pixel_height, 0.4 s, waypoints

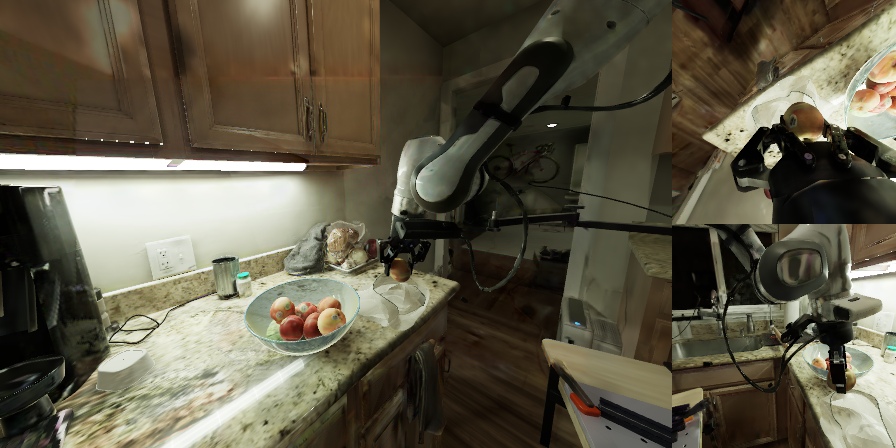R 161 246 560, -10 98 17, -99 -8 -14, 59. Camera 397, -1 18 98, 100 5 0

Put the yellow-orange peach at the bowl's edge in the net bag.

R353275175493519505499
